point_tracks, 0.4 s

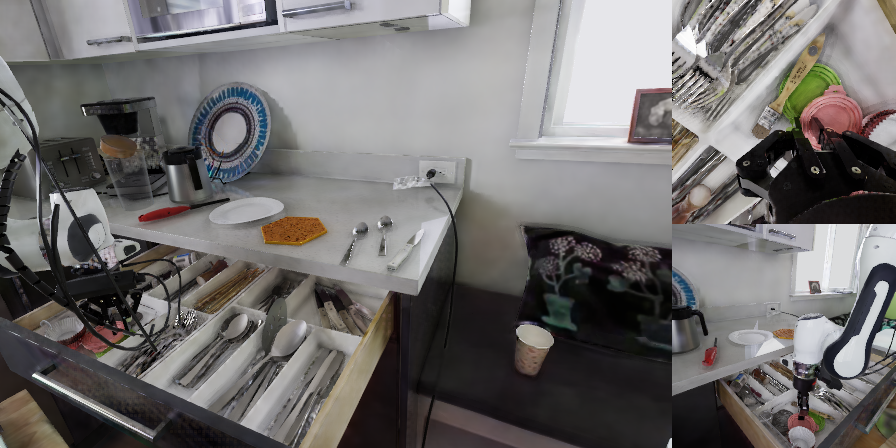R -515 247 862, 6 92 39, -94 18 -29, 23. Camera 399, -6 -92 -39
0: (105.7, 284.4, 0.815)
1: (131.1, 324.8, 0.868)
2: (111.0, 329.5, 0.855)

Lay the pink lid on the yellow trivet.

0: (108.1, 278.1, 0.811)
1: (128.7, 320.1, 0.861)
2: (119.4, 322.3, 0.855)
